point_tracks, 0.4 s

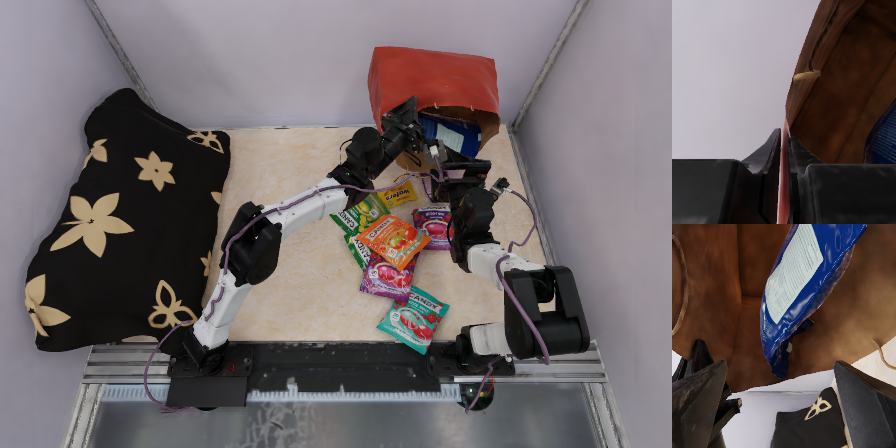R 250 -151 907, 2 -87 50, 4 50 87, 90. L 175 -269 848, 70 -71 10, 38 48 79, 4. Camera 957, -3 -50 -87
0: (446.7, 203.1, 0.848)
1: (445.2, 145.5, 0.859)
2: (435.8, 175.0, 0.955)
10: (377.6, 140.6, 0.836)
11: (415.4, 107.6, 0.857)
12: (413.1, 99.7, 0.838)

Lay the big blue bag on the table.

0: (442.2, 186.5, 0.883)
1: (443.8, 130.0, 0.884)
2: (431.0, 157.9, 0.984)
10: (377.7, 140.8, 0.833)
11: (415.0, 106.7, 0.854)
12: (413.1, 100.1, 0.838)
